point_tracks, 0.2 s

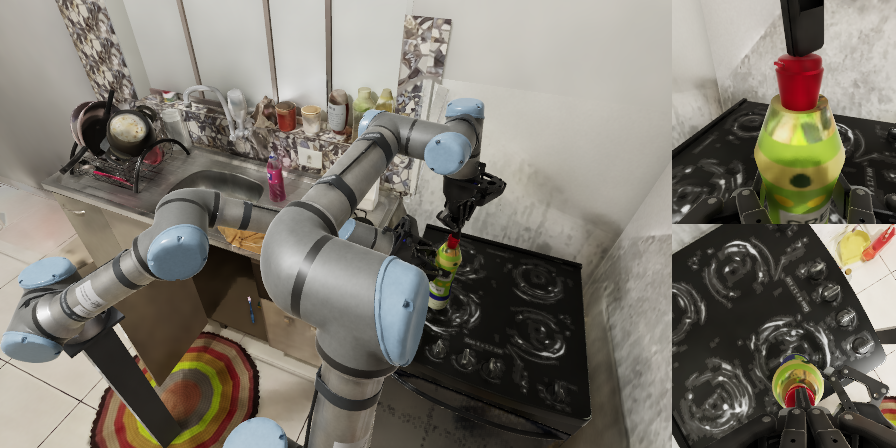R 296 25 949, 11 83 54, -80 40 -45, 0. L 289 109 1025, 93 31 22, -5 66 -75, 58. Camera 1628, 0 -75 -66
0: (459.6, 191.2, 0.884)
1: (459.2, 232.4, 0.954)
2: (453.8, 235.7, 0.945)
10: (404.7, 251.9, 0.999)
11: (447.3, 276.4, 0.996)
12: (442.5, 254.6, 1.054)

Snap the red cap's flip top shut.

0: (461.3, 185.3, 0.873)
1: (460.7, 227.4, 0.943)
2: (455.2, 230.7, 0.934)
10: (404.7, 251.8, 0.999)
11: (446.0, 270.4, 1.011)
12: (443.7, 259.8, 1.039)
